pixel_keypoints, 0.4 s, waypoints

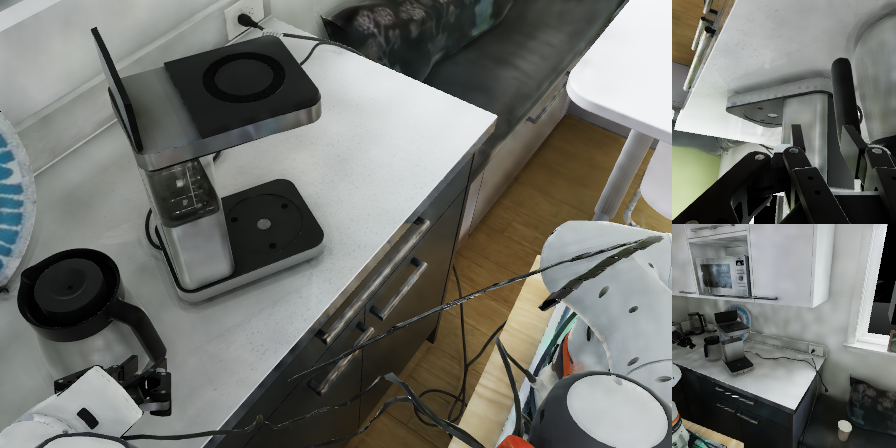R -233 176 780, 15 -18 97, -99 -6 14, 33. Camera 1057, 0 -65 -76

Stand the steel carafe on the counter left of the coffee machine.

R268771510336705508299702508
